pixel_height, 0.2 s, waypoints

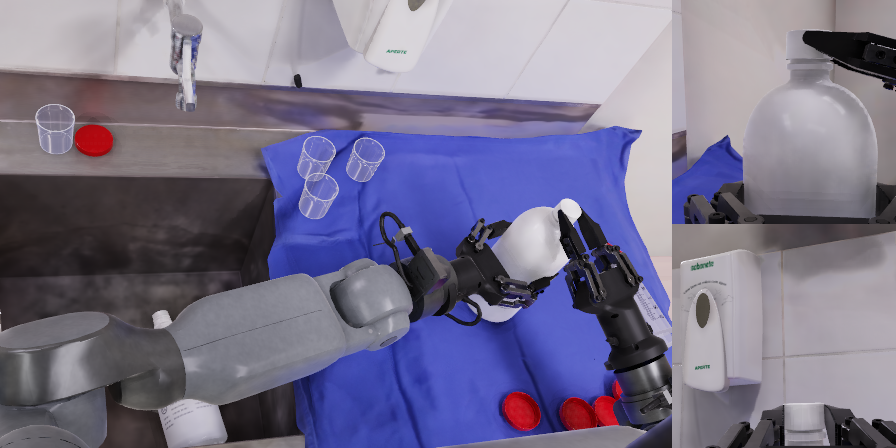R 483 615 529, -47 -26 84, 87 1 49, 29. L 491 713 540, 87 4 49, 49 -1 -87, 84. Camera 1121, 23 78 58, 96 -28 0

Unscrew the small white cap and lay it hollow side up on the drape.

R572215507500480499471 L535253403500507501459
